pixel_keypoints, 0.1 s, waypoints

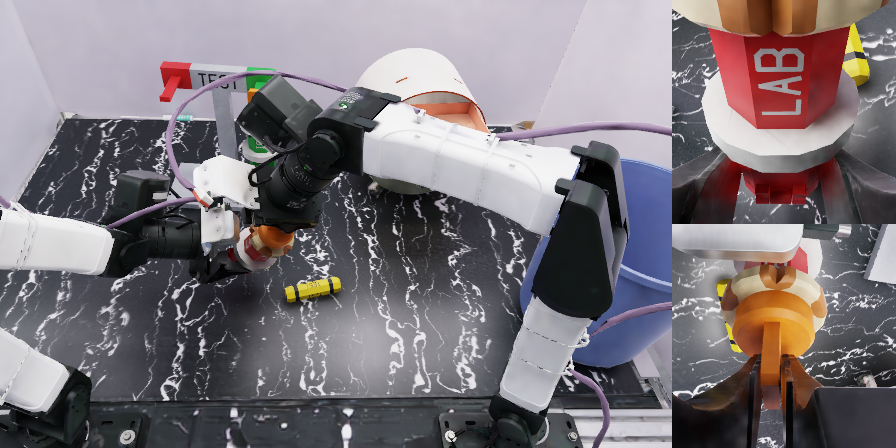R -76 -2 705, -49 40 78, -17 -92 36, 9. L -151 49 804, 87 10 48, 10 92 -38, 46. Camera 708, 6 -69 -72

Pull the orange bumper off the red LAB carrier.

R497429464457497473454478468 L334535500409552509409535487
